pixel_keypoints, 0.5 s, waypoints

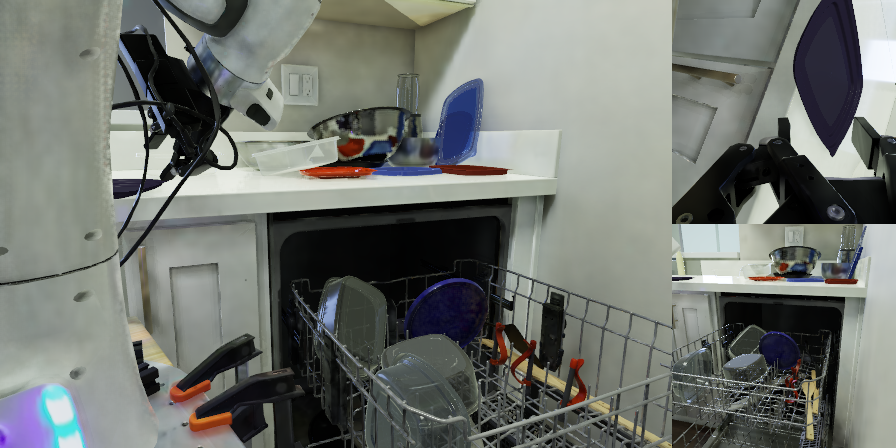R -262 -97 632, -66 50 56, -50 -85 17, 50. Camera 93, 0 -98 -20

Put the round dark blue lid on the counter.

R494308516471429512448379539
